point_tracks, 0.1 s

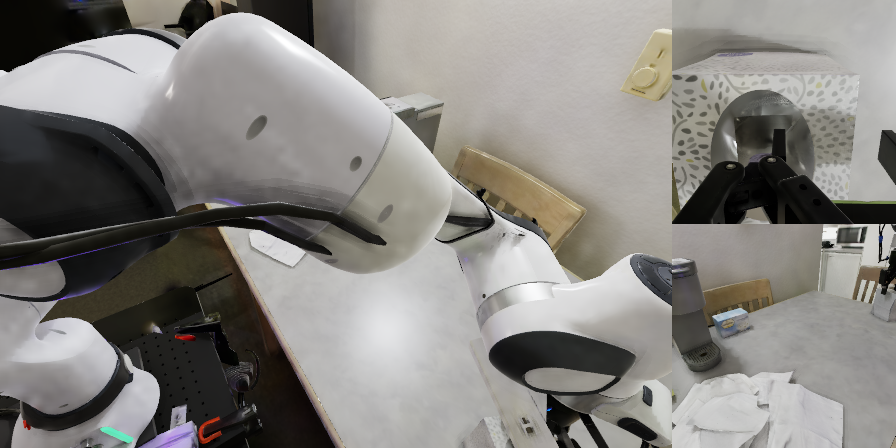R 276 305 499, -2 75 67, -12 -66 74, 64. Camera 686, 0 -74 -67
0: (551.2, 390.7, 0.419)
1: (530.4, 454.5, 0.468)
2: (501.6, 393.4, 0.530)

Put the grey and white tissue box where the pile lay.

0: (552.2, 394.6, 0.426)
1: (525.7, 441.6, 0.489)
2: (510.5, 409.9, 0.522)
